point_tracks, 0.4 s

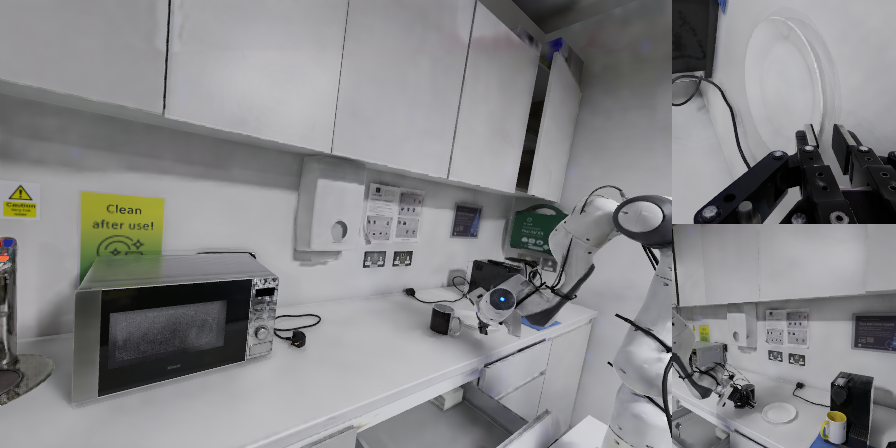R 603 408 1123, 25 51 82, -31 85 -43, 20. Camera 501, 12 -99 -10
0: (487.0, 315.5, 1.024)
1: (481.3, 317.3, 1.131)
2: (480.6, 326.9, 1.114)

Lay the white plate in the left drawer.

0: (484.1, 320.5, 1.054)
1: (479.0, 322.0, 1.161)
2: (478.2, 331.5, 1.143)
